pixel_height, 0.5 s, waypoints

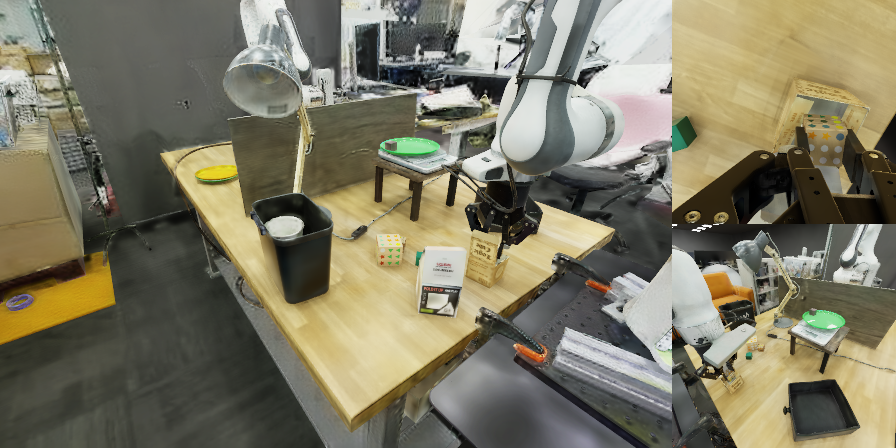R 324 400 584, 0 100 0, 80 0 -59, 29. Camera 479, -1 50 87, 100 2 0

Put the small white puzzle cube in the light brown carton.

R491251073500498500511
